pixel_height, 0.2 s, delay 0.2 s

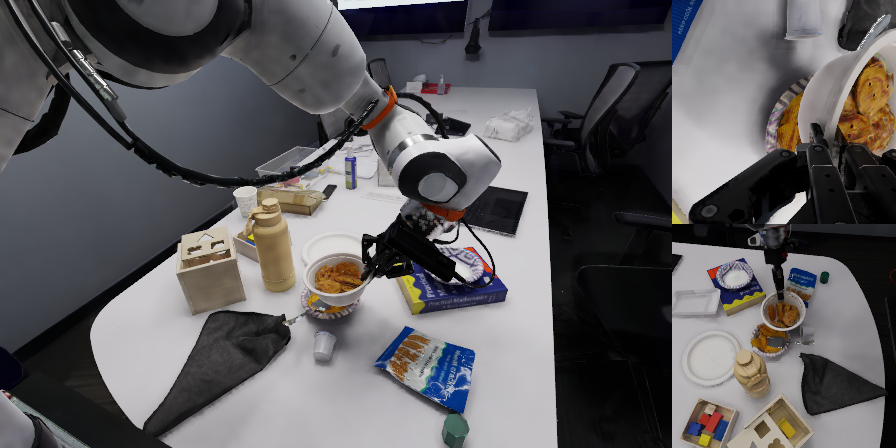R 41 465 547, -57 82 8, -81 -57 15, 9. Camera 620, -3 52 86, 100 6 0

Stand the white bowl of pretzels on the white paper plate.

R362260148502523502501
